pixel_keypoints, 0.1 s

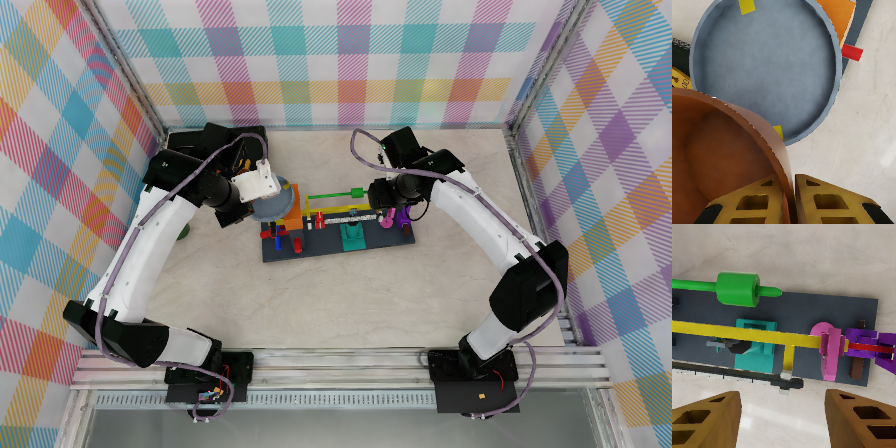R 116 -60 908, -22 13 97, 96 -16 24, 43. L -194 -37 808, 12 15 98, 43 88 -18, 5. Camera 960, -1 -50 -87

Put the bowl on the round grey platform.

R549434509523456513551451507 L400445494423469496419457495
